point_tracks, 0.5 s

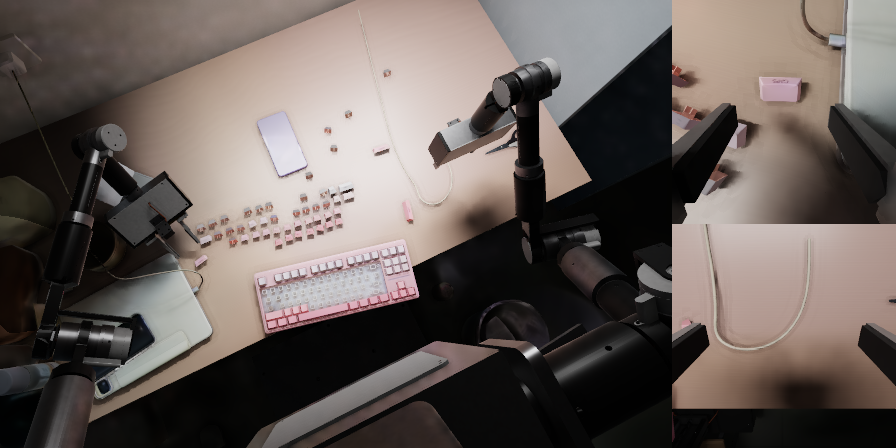R 264 -150 983, -1 20 98, 91 -41 10, 82. L -345 50 1009, 42 67 61, -77 62 -15, 48. Camera 1042, 0 -23 -97
0: (471.6, 135.0, 0.866)
1: (434.4, 165.8, 0.978)
2: (474.6, 147.6, 0.988)
10: (149.4, 209.8, 0.935)
11: (172.8, 255.3, 1.004)
12: (197.2, 236.6, 1.014)

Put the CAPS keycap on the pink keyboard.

0: (471.6, 135.0, 0.866)
1: (434.5, 165.7, 0.978)
2: (474.7, 147.6, 0.988)
10: (154.5, 213.5, 0.944)
11: (178.1, 257.7, 1.013)
12: (200.6, 240.6, 1.022)
